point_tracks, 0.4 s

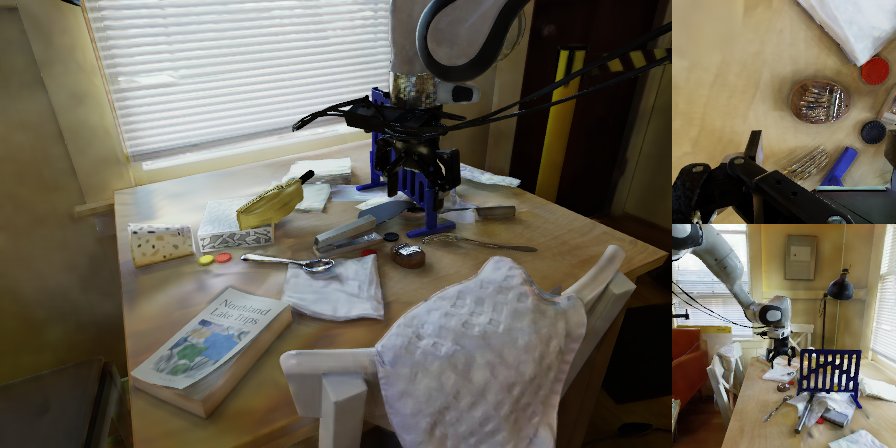R 134 -35 736, 6 88 46, -71 -29 64, 85. Camera 445, -5 -88 -47
0: (416.6, 134.5, 0.680)
1: (441.1, 211.9, 0.702)
2: (390.3, 195.8, 0.770)

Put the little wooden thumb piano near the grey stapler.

0: (414.7, 134.4, 0.681)
1: (438.8, 211.8, 0.704)
2: (388.2, 195.4, 0.771)
